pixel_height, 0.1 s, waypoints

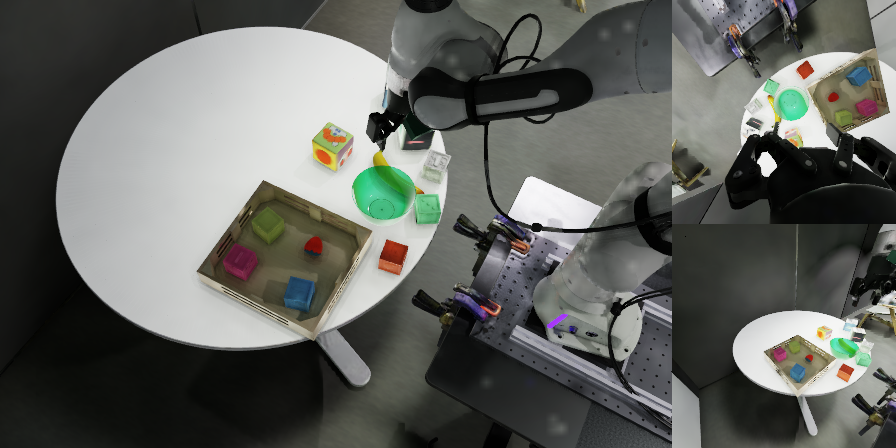R 118 916 726, -3 100 5, -87 0 -49, 82. Camera 1240, -1 87 50, 100 1 0

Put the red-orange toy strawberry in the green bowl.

R352182234496532499498
